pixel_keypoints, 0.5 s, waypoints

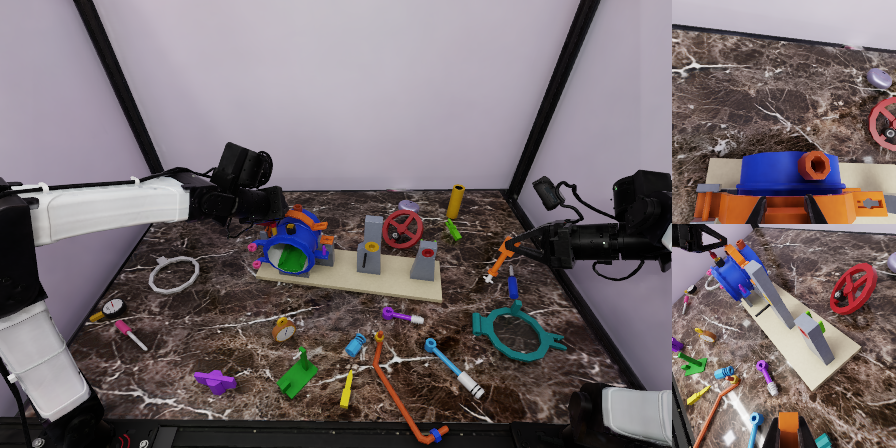R 320 36 591, -74 7 67, 66 -14 74, 9. L -127 -36 752, 34 2 94, 93 -14 -33, 23. Camera 634, -2 -76 -65

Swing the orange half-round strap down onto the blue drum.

R761527500675532506677529494 L426470496455476507447478495
